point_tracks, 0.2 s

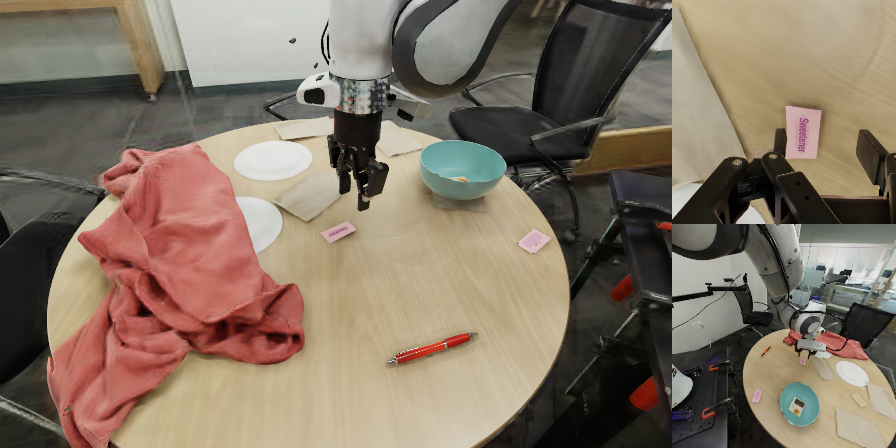R 32 -49 643, 0 76 65, 53 55 -64, 55. Camera 459, -1 -76 -65
0: (356.8, 134.3, 0.565)
1: (342.6, 186.3, 0.667)
2: (366.5, 207.5, 0.619)

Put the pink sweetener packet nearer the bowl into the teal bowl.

0: (344.9, 144.0, 0.572)
1: (333.4, 194.6, 0.674)
2: (357.3, 215.4, 0.625)
